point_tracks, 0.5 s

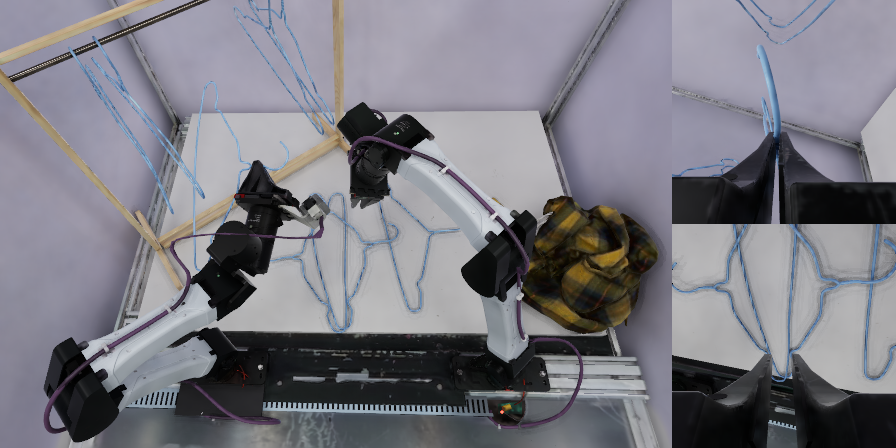R 49 -51 883, -18 20 96, 98 5 18, 17. L -142 -105 765, 18 -93 32, 32 37 87, 4. Camera 962, -3 -49 -87
0: (373.8, 184.2, 0.767)
1: (350.4, 200.0, 0.879)
2: (366.9, 201.0, 0.886)
10: (243.9, 227.3, 0.726)
11: (263.2, 170.9, 0.776)
12: (257.2, 164.8, 0.755)

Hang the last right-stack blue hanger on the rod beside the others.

0: (362.2, 201.0, 0.811)
1: (347.8, 214.0, 0.928)
2: (364.0, 214.6, 0.930)
10: (223.0, 192.6, 0.700)
11: (231.1, 127.4, 0.724)
12: (220.9, 124.3, 0.710)
